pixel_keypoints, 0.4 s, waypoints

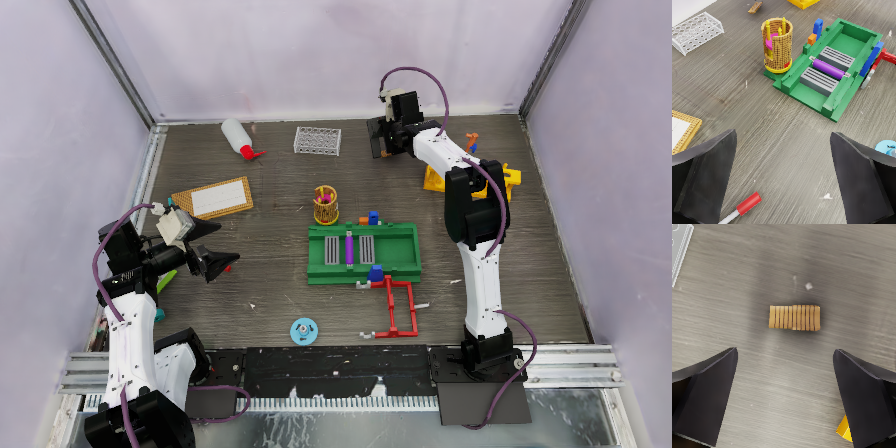R 150 -216 1120, -16 -25 96, 96 -25 10, 83. L -234 34 852, 80 -42 42, 58 69 -42, 81. Camera 950, -3 -50 -87

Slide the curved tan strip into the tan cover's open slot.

R569388513538394514576381513 L334563499401551498377497501
